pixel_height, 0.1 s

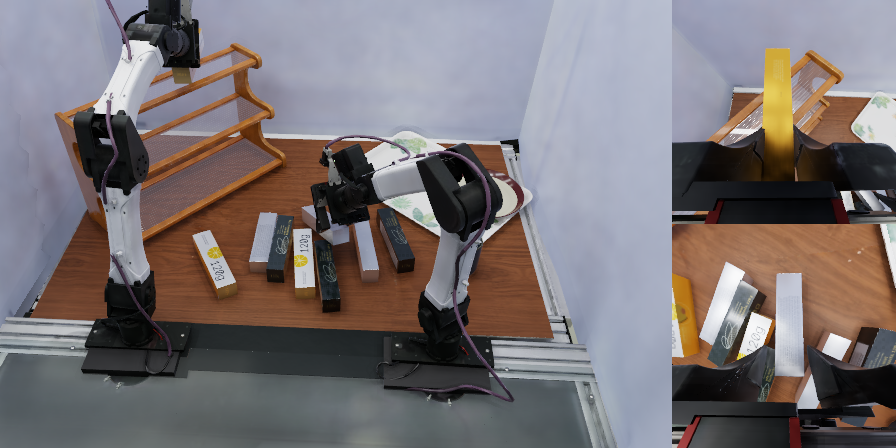R -3 925 1017, -41 72 56, 88 15 46, 66. L -336 641 1255, -2 45 89, 100 0 2, 33. Camera 1005, 1 67 74, 100 -1 0

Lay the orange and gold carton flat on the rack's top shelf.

R333227069498501499499 L187065342499499500467
